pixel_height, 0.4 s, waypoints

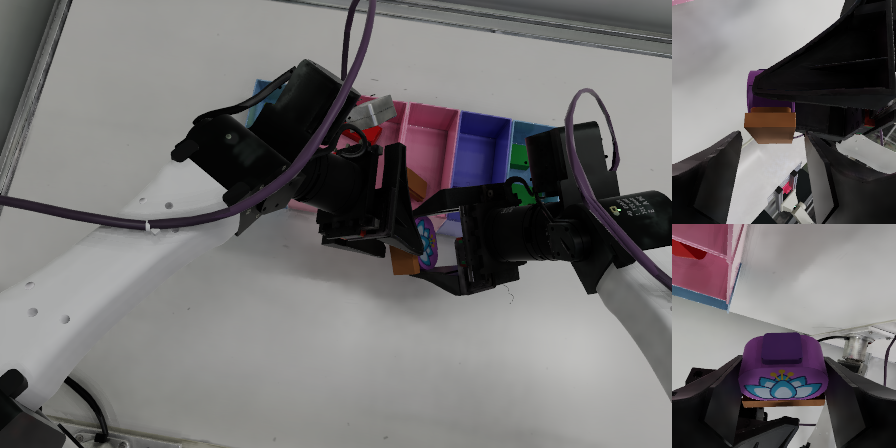R 102 592 130, -55 82 13, 14 24 -96, 63. L 70 569 127, 73 68 -9, 67 -74 -9, 54. Camera 746, 0 97 25, 100 0 0

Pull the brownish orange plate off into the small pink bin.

R421243154500500500458 L398242176500500499446
